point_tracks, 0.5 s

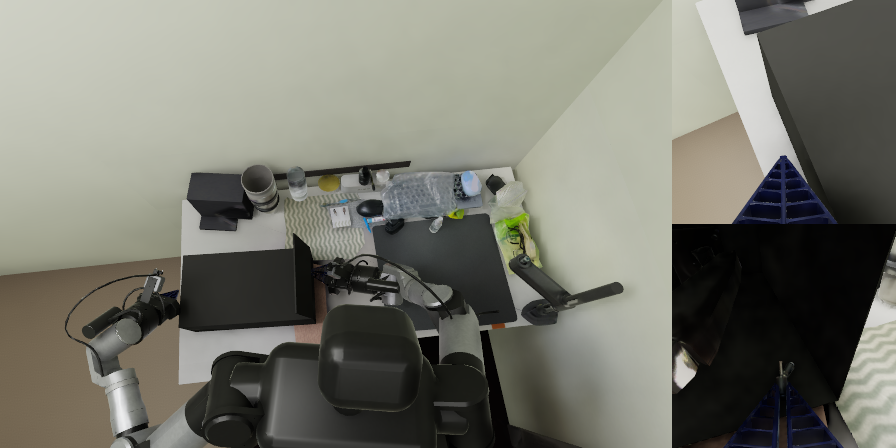R -83 162 1360, -94 -8 33, 20 -92 33, 8. L -486 207 1235, 19 -32 93, 96 27 -10, 0. Camera 1359, 0 -34 -94
0: (345.1, 276.7, 1.321)
1: (310.3, 276.1, 1.355)
2: (312.1, 268.1, 1.365)
10: (152.6, 312.3, 1.123)
11: (179.7, 292.8, 1.234)
12: (173.7, 290.9, 1.236)

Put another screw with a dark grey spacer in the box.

0: (338.3, 277.4, 1.326)
1: (304.1, 275.6, 1.363)
2: (305.4, 269.9, 1.369)
